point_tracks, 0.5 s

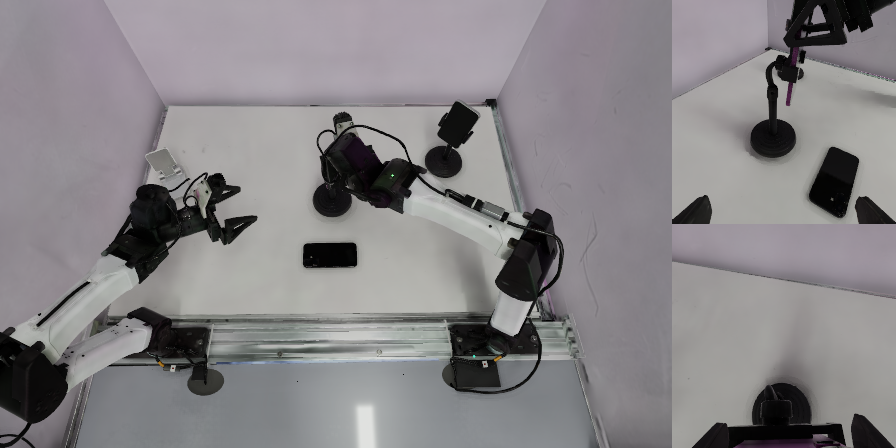R 13 -151 842, -24 -43 87, 96 -23 15, 72. L -206 -43 820, 83 -32 46, 51 76 -40, 86. Camera 948, -1 -45 -89
0: (357.2, 174.5, 0.737)
1: (322.5, 162.0, 0.835)
2: (361.0, 153.7, 0.848)
10: (188.0, 221.4, 0.764)
11: (253.0, 222.5, 0.798)
12: (233.4, 187.3, 0.841)

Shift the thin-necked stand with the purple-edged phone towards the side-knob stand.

0: (371.7, 163.2, 0.691)
1: (358.2, 137.9, 0.789)
2: (381.4, 141.7, 0.792)
10: (188.0, 221.4, 0.764)
11: (253.0, 222.5, 0.798)
12: (233.4, 187.2, 0.841)
